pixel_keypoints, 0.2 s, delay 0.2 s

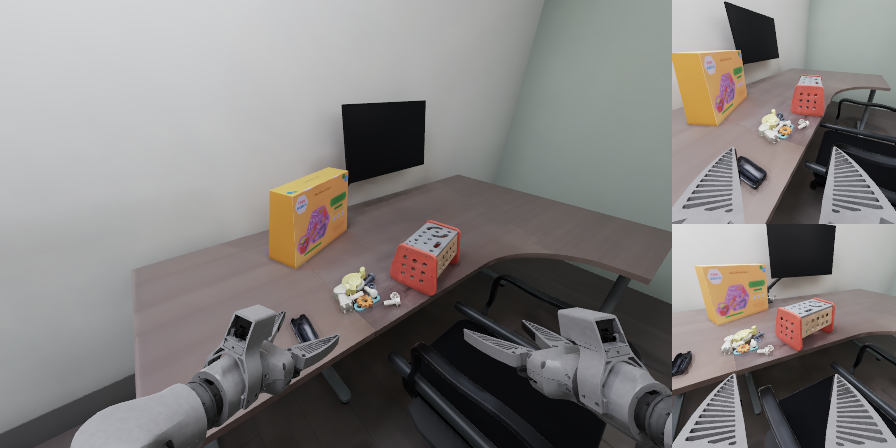R 324 214 543, -16 0 99, 98 -8 16, 119. L -58 212 552, 43 -2 90, 89 21 -41, 119. Base. Head 0 27. Camera 650, 0 -89 -46

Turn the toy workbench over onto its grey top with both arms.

R717703500630667501689652499 B519506500
